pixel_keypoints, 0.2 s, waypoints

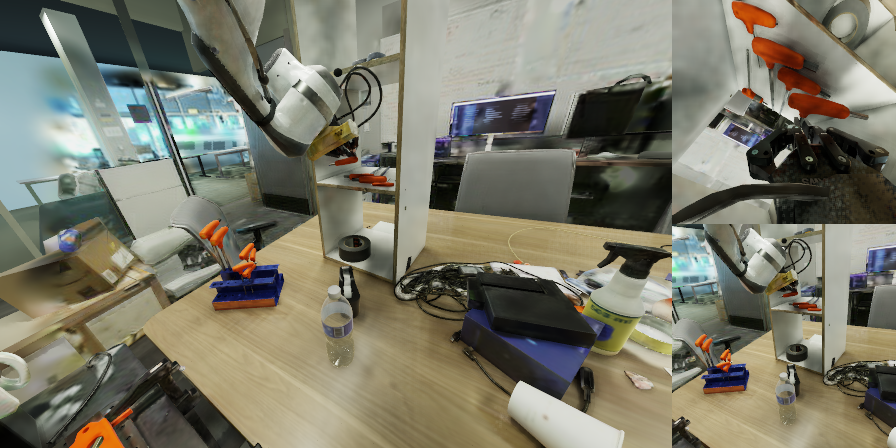R 53 -229 711, 55 30 78, -82 34 45, 6. Camera 487, -8 -91 -41

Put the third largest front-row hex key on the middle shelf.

R505374575522406575519409566
